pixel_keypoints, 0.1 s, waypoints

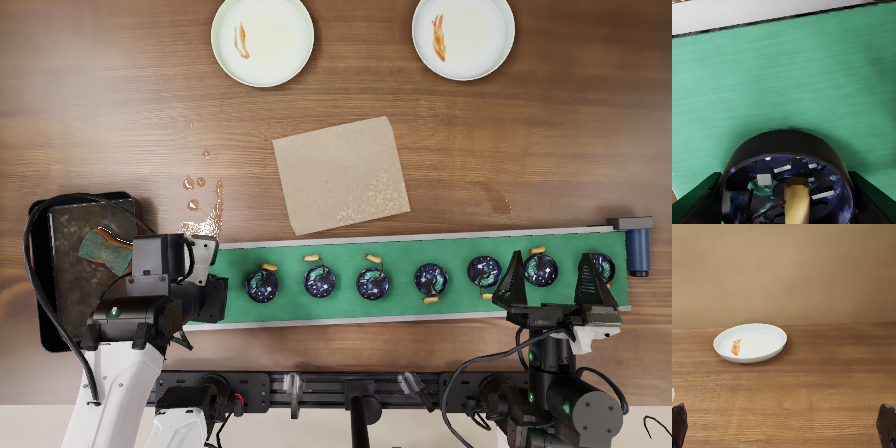R 298 50 562, 4 -100 6, 100 5 1, 94. L -224 115 703, 0 1 100, 100 9 0, 56. Camera 749, 0 -1 -100

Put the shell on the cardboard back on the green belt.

R713685500 L344617504390601503352596504
